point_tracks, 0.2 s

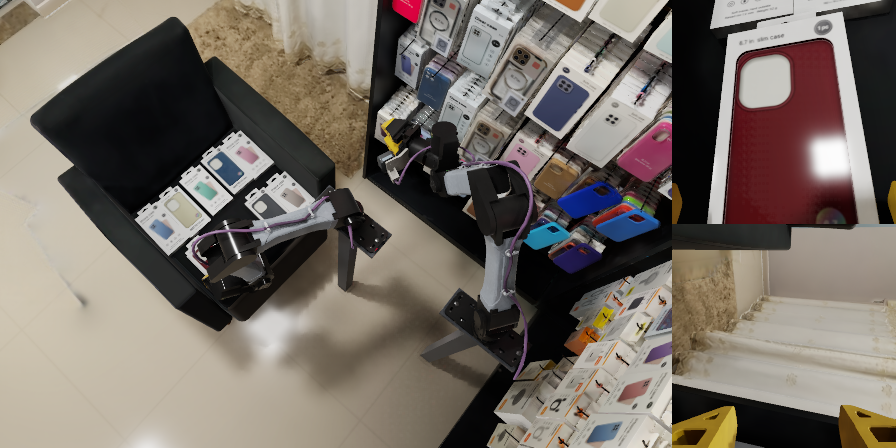R 132 -234 1250, -73 -49 48, -22 -49 -84, 45. L -343 128 1448, -64 -17 75, 67 -59 44, 92. Camera 1473, 0 -34 -94
0: (425.3, 152.8, 1.193)
1: (388.9, 141.4, 1.277)
2: (385.6, 125.1, 1.223)
10: (241.3, 277.0, 1.359)
11: (235.6, 255.2, 1.473)
12: (206.7, 278.8, 1.423)

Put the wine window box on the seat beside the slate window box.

0: (425.3, 152.8, 1.193)
1: (388.9, 141.5, 1.277)
2: (385.5, 125.0, 1.222)
10: (245.0, 276.8, 1.368)
11: (240.9, 253.6, 1.482)
12: (212.1, 278.1, 1.439)
